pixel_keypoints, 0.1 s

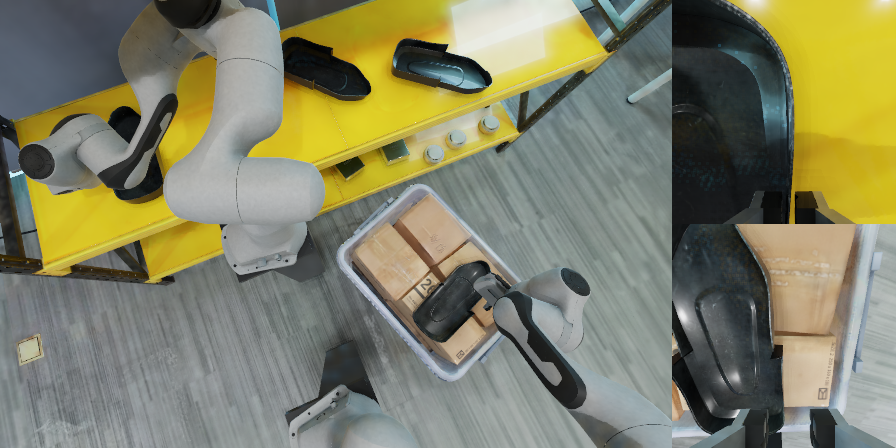R 458 257 939, -22 47 85, 67 71 -22, 23. L -640 -137 912, -17 -5 98, -91 39 -14, 7. Camera 906, 0 -23 -97

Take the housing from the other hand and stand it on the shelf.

R685615500649620501662641499 L247420481264433481283423485
